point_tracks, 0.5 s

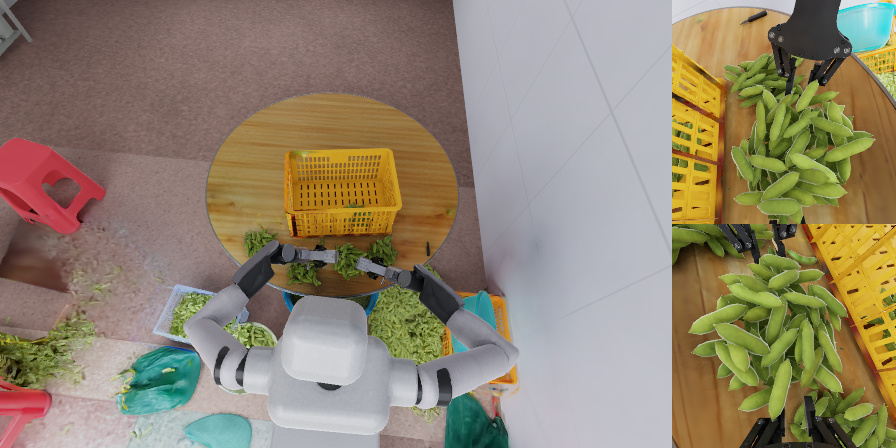R 124 160 1371, -48 -10 87, 36 -93 9, 17. L -30 130 1377, 58 12 81, -6 99 -10, 17. Camera 1309, 2 -51 -86
0: (386.0, 271.6, 1.266)
1: (366.0, 269.3, 1.369)
2: (369.3, 260.5, 1.372)
10: (308.6, 255.6, 1.280)
11: (328.0, 261.8, 1.375)
12: (328.5, 252.3, 1.378)

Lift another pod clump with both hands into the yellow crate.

0: (386.3, 267.9, 1.235)
1: (365.0, 265.7, 1.336)
2: (368.3, 256.4, 1.339)
10: (310.8, 253.3, 1.249)
11: (331.0, 259.8, 1.342)
12: (331.7, 250.0, 1.346)
